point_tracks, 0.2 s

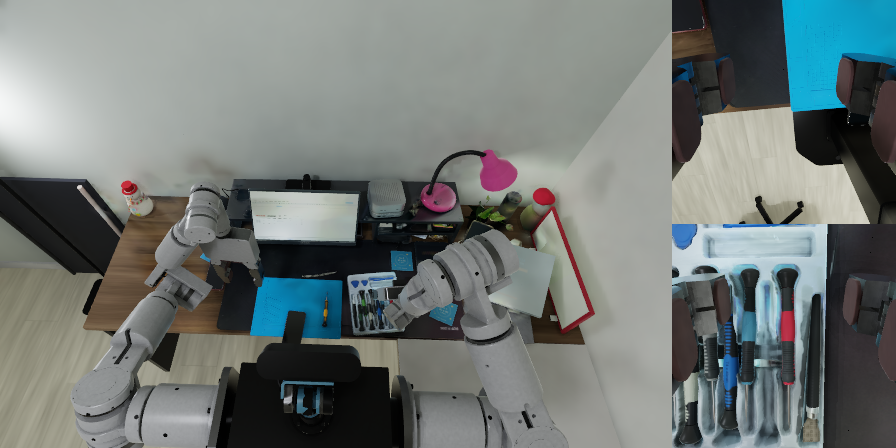R 204 259 1402, -6 19 98, 100 -2 6, 101. L -303 182 1239, -1 57 82, 99 14 -8, 94. Camera 1334, 1 -57 -82
0: (397.5, 293.0, 1.285)
1: (374.5, 294.0, 1.398)
2: (406.5, 292.9, 1.406)
10: (236.4, 261.5, 1.141)
11: (260.9, 281.7, 1.234)
12: (227.4, 276.6, 1.244)

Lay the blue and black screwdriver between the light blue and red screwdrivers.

0: (397.4, 293.9, 1.283)
1: (374.6, 294.7, 1.397)
2: (406.7, 293.6, 1.404)
10: (236.5, 261.5, 1.140)
11: (261.1, 281.8, 1.234)
12: (227.3, 276.7, 1.244)
